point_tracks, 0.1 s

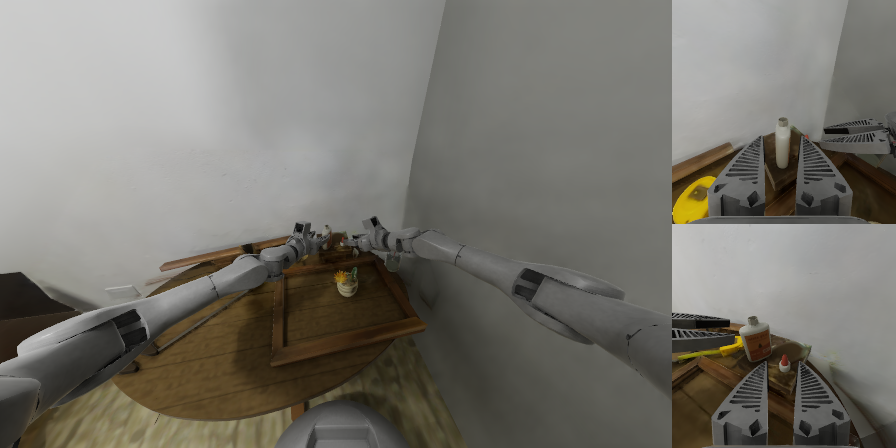R 66 73 892, -53 5 85, 80 -32 51, 52. L -69 50 853, 34 -19 92, 93 19 -31, 63. Base. Camera 706, 0 -84 -54
0: (366.8, 239.9, 0.790)
1: (344.1, 242.2, 0.873)
2: (355.6, 236.7, 0.910)
10: (308.2, 242.5, 0.742)
11: (329.3, 237.1, 0.840)
12: (312.6, 233.2, 0.865)
base: (0.000, 0.000, 0.000)

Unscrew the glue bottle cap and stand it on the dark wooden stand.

done
